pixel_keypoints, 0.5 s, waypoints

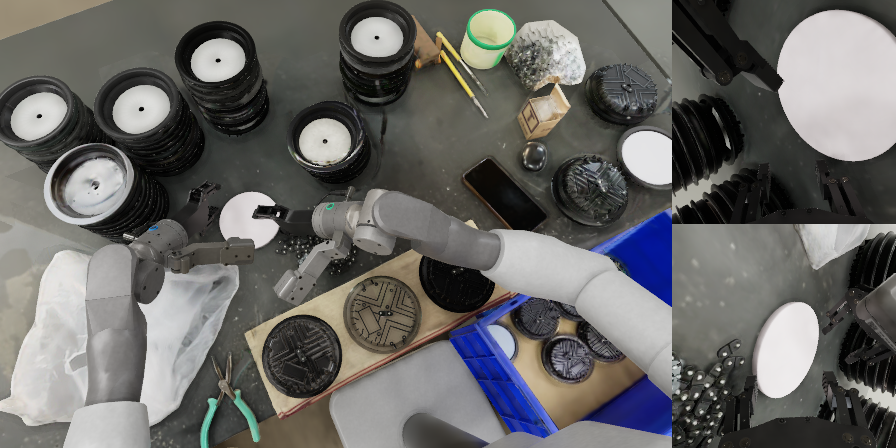R -117 -2 788, -71 0 71, -64 -44 -63, 62. L -231 -46 811, 23 -46 86, -19 85 50, 44. Camera 790, -1 -32 -95

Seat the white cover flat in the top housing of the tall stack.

R481499513454515514420484510 L345509506378488507380440504
